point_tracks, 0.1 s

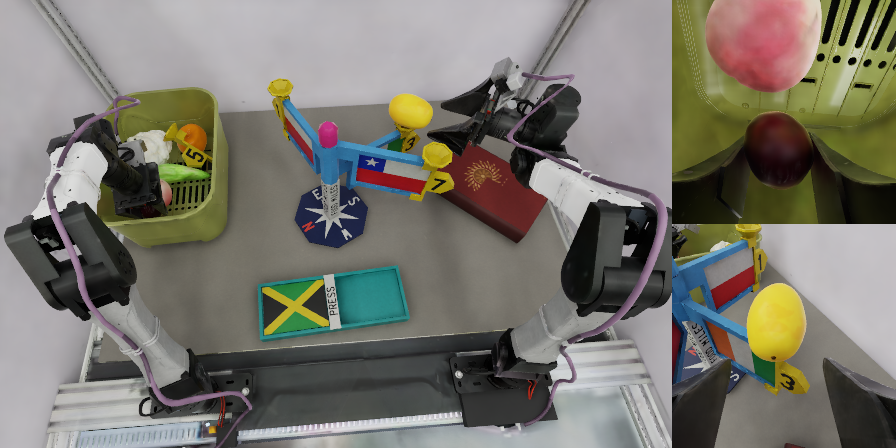R 215 -217 723, -91 -38 19, 42 -81 40, 83. L -429 -30 827, -1 26 97, 97 -25 8, 48. Camera 816, -1 -45 -89
0: (499.5, 137.6, 0.700)
1: (433.3, 135.8, 0.702)
2: (448.6, 101.1, 0.743)
10: (123.5, 193.7, 0.711)
11: (167.2, 207.8, 0.829)
12: (137.9, 214.9, 0.824)

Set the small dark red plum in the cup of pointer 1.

0: (499.5, 137.6, 0.700)
1: (433.3, 135.9, 0.702)
2: (448.6, 101.0, 0.743)
10: (122.5, 173.9, 0.673)
11: (157.7, 182.2, 0.794)
12: (146.6, 184.3, 0.792)
